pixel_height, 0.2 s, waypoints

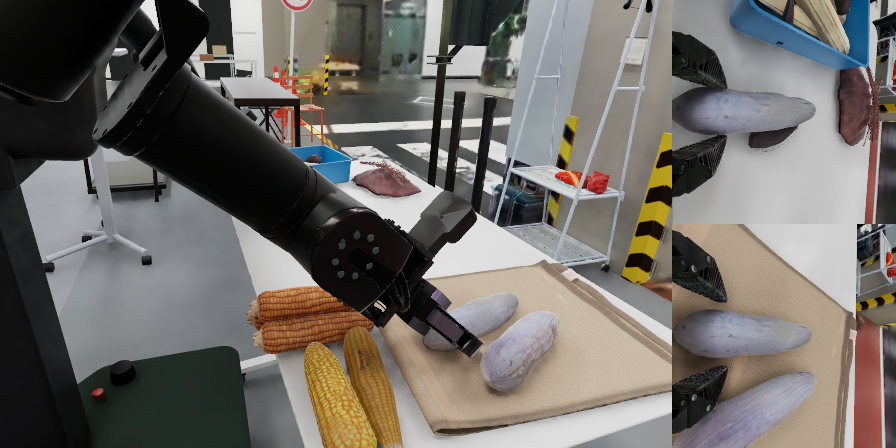R 171 405 548, 54 69 47, 56 12 -82, 73. L -157 394 1076, 62 70 35, 49 1 -87, 53. Camera 426, 0 40 92, 100 0 0

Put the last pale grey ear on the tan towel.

R450326029500500500501 L278207027499490499459
